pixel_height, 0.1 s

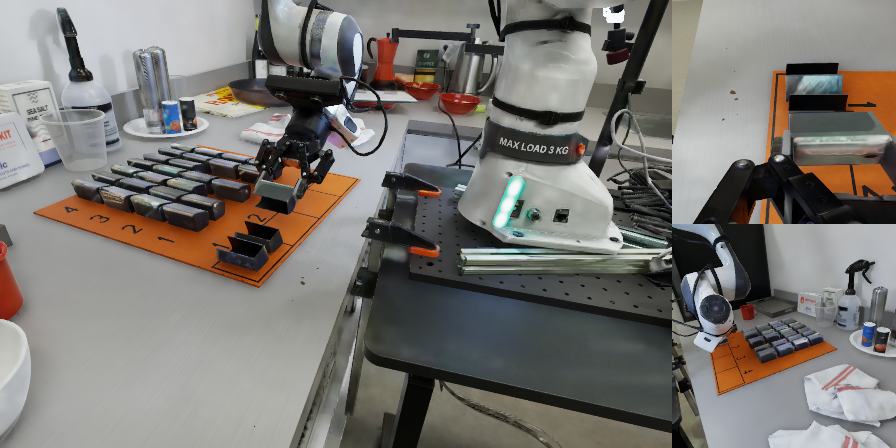R -83 278 583, -31 54 -78, -92 3 38, 64. Camera 350, 3 50 87, 100 -5 0

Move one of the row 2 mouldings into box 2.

R276211036494500506487
